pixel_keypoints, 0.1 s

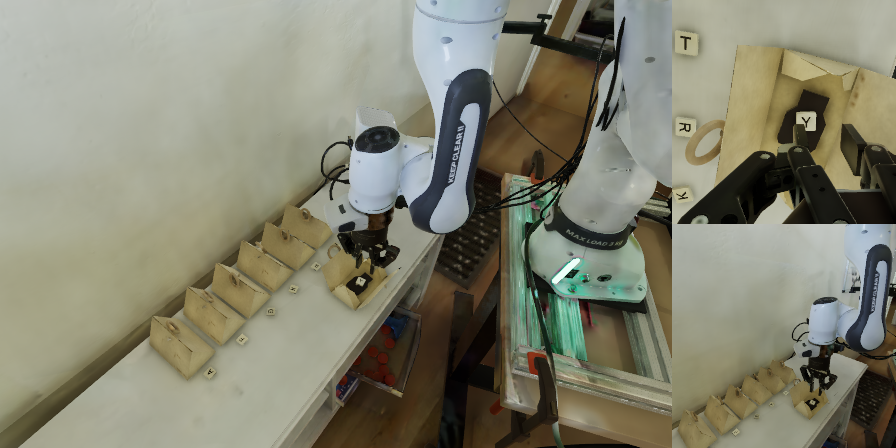R 67 94 846, 0 67 74, 89 35 -31, 31. Camera 764, 0 -66 -75

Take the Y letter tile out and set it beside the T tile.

R528524525514566524537580522
